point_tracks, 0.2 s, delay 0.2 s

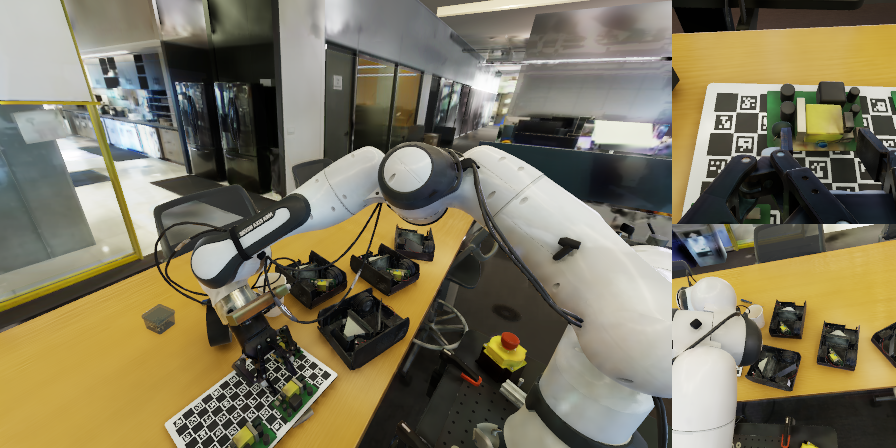R -114 339 589, 58 80 -17, -63 30 -72, 49. Camera 603, 4 -91 -42
0: (254.1, 332.7, 0.610)
1: (295.1, 369.6, 0.614)
2: (270.7, 392.5, 0.564)

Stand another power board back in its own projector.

0: (256.5, 334.5, 0.608)
1: (296.9, 371.7, 0.614)
2: (272.8, 394.5, 0.566)
